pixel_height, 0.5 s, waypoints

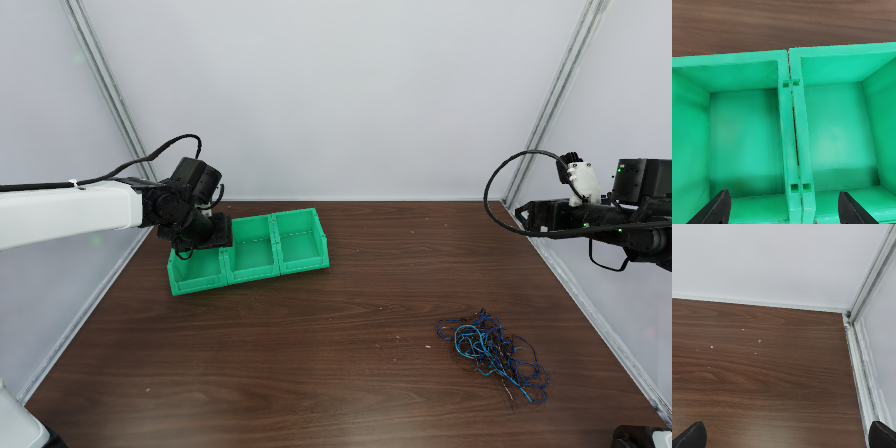R 414 360 483, -8 47 88, 99 -3 10, 93. L -276 456 503, -8 81 57, 99 -2 16, 66. Camera 581, 0 63 78, 100 0 0

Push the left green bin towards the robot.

L220238118486491500499
